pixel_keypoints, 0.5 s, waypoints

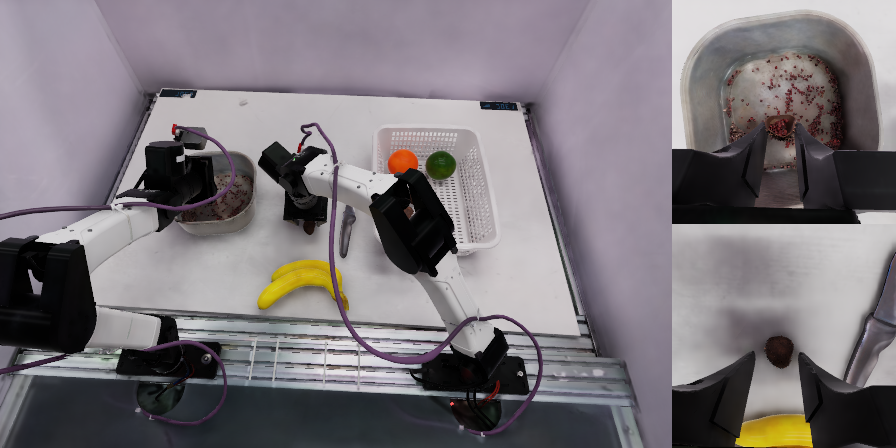R -67 -11 941, 3 17 99, 100 5 -4, 45. L -298 -86 905, 7 -36 93, 100 6 -5, 30. Camera 821, -1 -52 -85

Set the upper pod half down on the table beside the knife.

R467468477458481481489483480 L353449520383464526366461526
